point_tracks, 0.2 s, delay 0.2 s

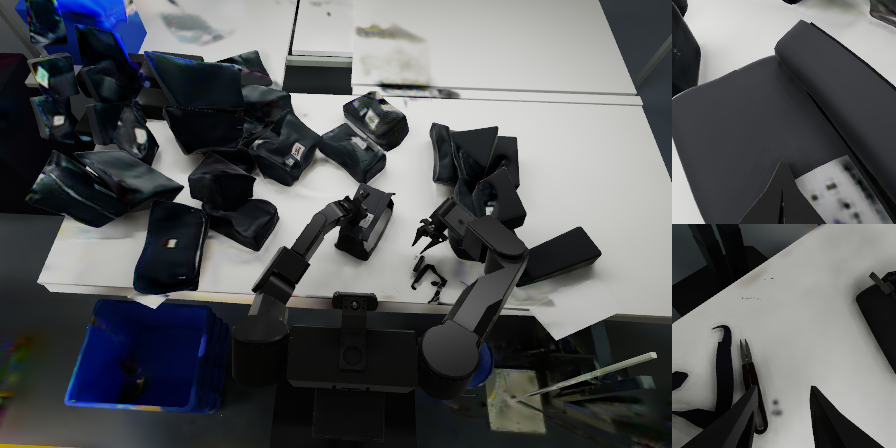R 285 82 1367, -56 74 37, -67 -67 32, 35. L 104 -51 1429, 62 -11 77, 57 74 -36, 0. Camera 1331, -1 -47 -88
0: (441.4, 222.1, 1.322)
1: (424.2, 253.3, 1.358)
2: (412.6, 242.3, 1.376)
10: (344.6, 212.8, 1.336)
11: (366.5, 211.8, 1.425)
12: (363.1, 207.8, 1.432)

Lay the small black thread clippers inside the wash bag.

0: (440.3, 220.2, 1.337)
1: (431.5, 253.7, 1.373)
2: (417.3, 246.1, 1.386)
10: (342.4, 217.3, 1.352)
11: (363.1, 217.4, 1.444)
12: (359.8, 213.5, 1.452)
